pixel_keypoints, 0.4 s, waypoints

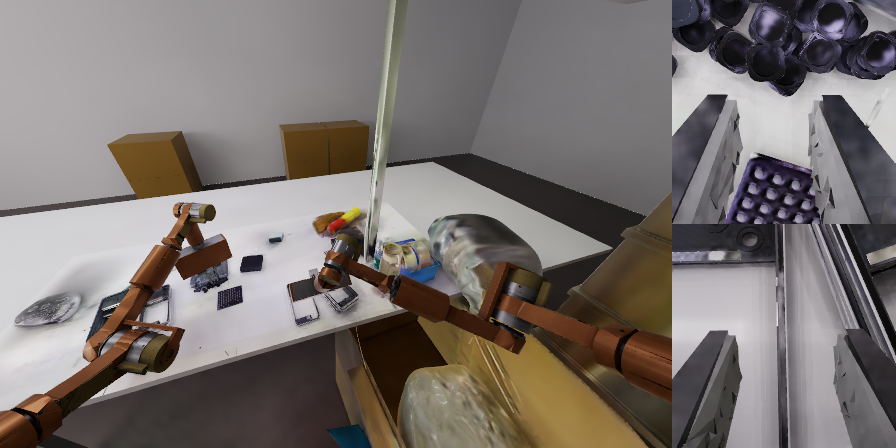R -66 208 688, -20 37 91, 94 -19 28, 22. L -436 194 779, 0 82 57, 73 -39 56, 14. Base. Camera 648, 0 -82 -57

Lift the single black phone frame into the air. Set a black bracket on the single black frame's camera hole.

R484592500474600501483596498 L368545505383580501376585509
